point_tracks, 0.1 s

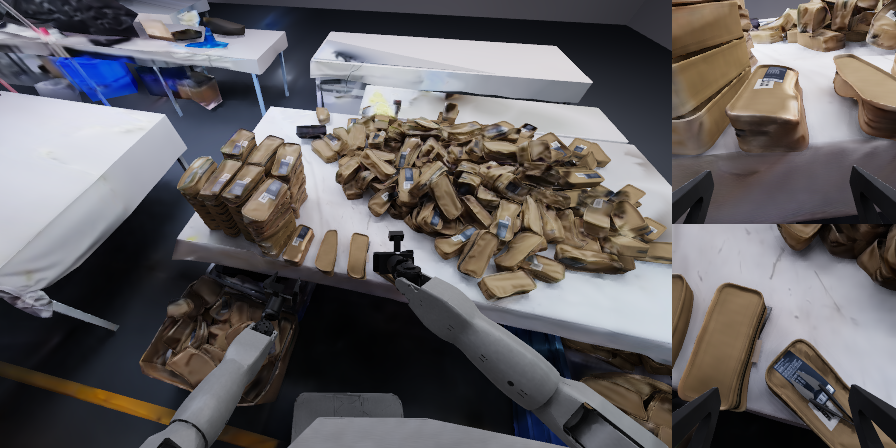R 184 110 826, -3 -17 99, 100 -3 3, 83. L -188 208 922, 25 -71 66, 96 26 -8, 88. Base. Camera 907, 0 -60 -80
0: (398.8, 267.6, 0.708)
1: (373.9, 256.1, 0.824)
2: (403.4, 255.2, 0.827)
10: (274.7, 306.3, 0.843)
11: (300.8, 281.3, 0.918)
12: (274.5, 273.5, 0.926)
base: (0.000, 0.000, 0.000)

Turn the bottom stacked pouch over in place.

0: (398.8, 267.6, 0.708)
1: (373.9, 256.1, 0.825)
2: (403.5, 255.1, 0.827)
10: (273.6, 305.5, 0.849)
11: (299.9, 280.8, 0.923)
12: (273.4, 273.2, 0.934)
